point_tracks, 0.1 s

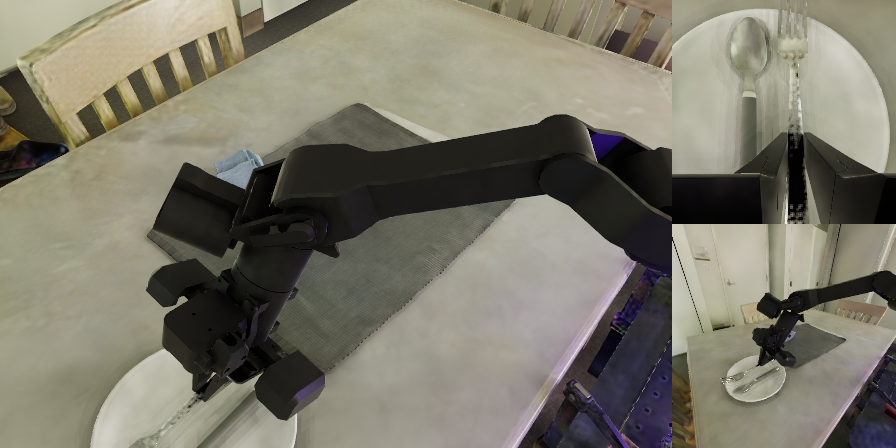R -125 159 566, -45 81 38, -74 -57 35, 8. Camera 569, 0 -70 -71
0: (256.1, 292.5, 0.520)
1: (217.2, 396.4, 0.561)
2: (198.0, 377.2, 0.571)

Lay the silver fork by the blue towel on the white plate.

0: (254.3, 295.9, 0.524)
1: (213.0, 396.2, 0.566)
2: (199.4, 382.5, 0.572)
